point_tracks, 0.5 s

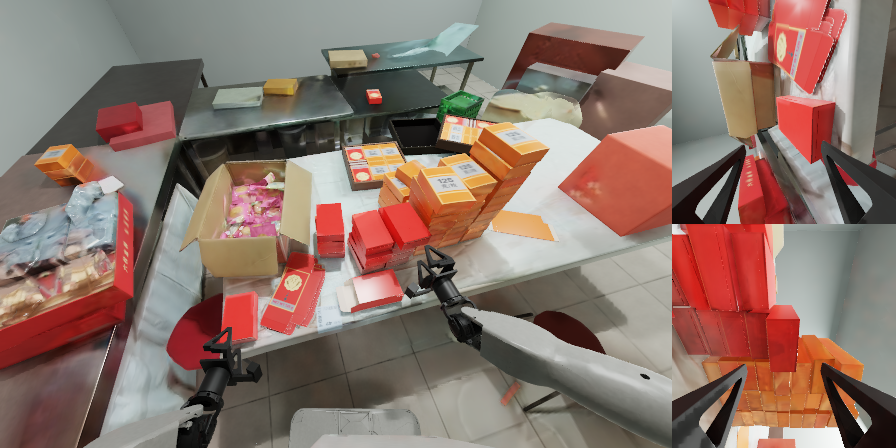R 270 99 722, -28 -74 61, -1 -64 -77, 88. L -292 333 668, 0 -44 90, 5 90 44, 89. Base. Camera 828, -1 -63 -77
0: (447.0, 292.5, 0.648)
1: (419.9, 265.4, 0.764)
2: (429.8, 246.5, 0.680)
10: (212.8, 387.0, 0.561)
11: (237.1, 354.7, 0.693)
12: (227.7, 328.4, 0.644)
base: (0.000, 0.000, 0.000)

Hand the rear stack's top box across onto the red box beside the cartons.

0: (447.0, 292.5, 0.648)
1: (419.9, 265.4, 0.764)
2: (429.9, 246.4, 0.680)
10: (202.6, 393.5, 0.538)
11: (232.0, 356.8, 0.670)
12: (223.0, 331.3, 0.616)
